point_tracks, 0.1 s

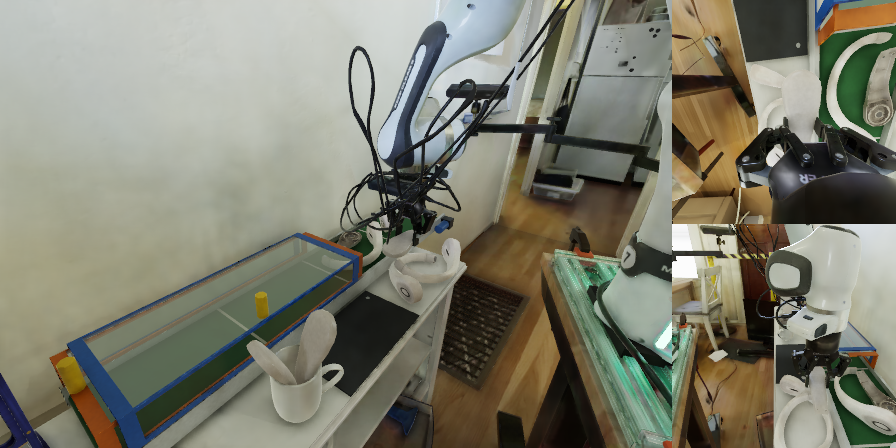R 188 38 865, 2 91 42, -71 -28 65, 49. Camera 514, 0 -91 -42
0: (410.7, 195.6, 0.815)
1: (418.5, 242.7, 0.843)
2: (396.4, 234.6, 0.887)

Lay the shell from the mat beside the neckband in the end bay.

0: (411.5, 185.3, 0.900)
1: (414.1, 226.4, 0.939)
2: (405.3, 224.0, 0.957)
